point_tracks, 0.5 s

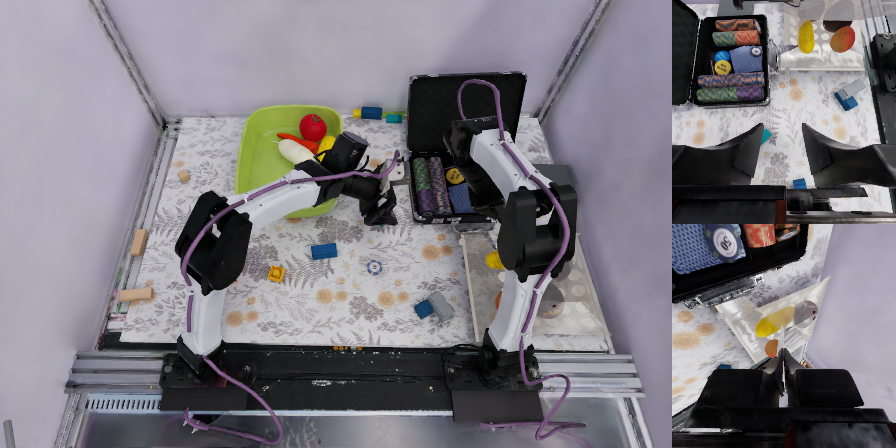R 372 -17 938, 59 46 67, 81 -27 -52, 2. L 133 -36 953, 88 26 41, -1 86 -51, 63. Camera 950, -2 -51 -86
0: (482.0, 189.4, 0.858)
1: (495.9, 218.0, 0.944)
2: (505.6, 215.3, 0.933)
10: (348.9, 193.4, 0.904)
11: (395.2, 224.0, 0.932)
12: (392.9, 193.5, 0.974)

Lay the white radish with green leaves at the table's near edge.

0: (482.2, 189.4, 0.858)
1: (496.4, 217.8, 0.943)
2: (505.4, 215.4, 0.933)
10: (321.0, 174.5, 0.886)
11: (369.4, 190.4, 0.947)
12: (346.3, 175.5, 1.000)
